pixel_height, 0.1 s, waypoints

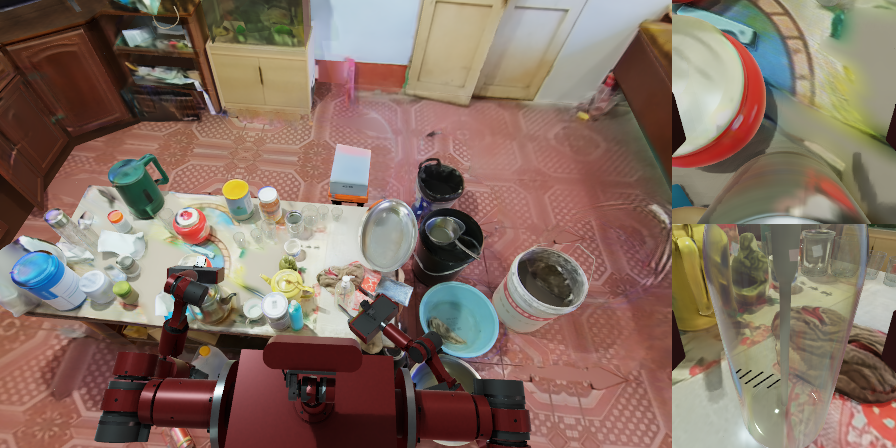R 76 1246 513, -67 24 70, 73 0 69, 92. L -427 1216 605, 2 83 56, 100 1 -5, 92. Camera 1351, 1 83 55, 100 -2 0

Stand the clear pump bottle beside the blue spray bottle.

R349297103501500500500 L209270134500500500500
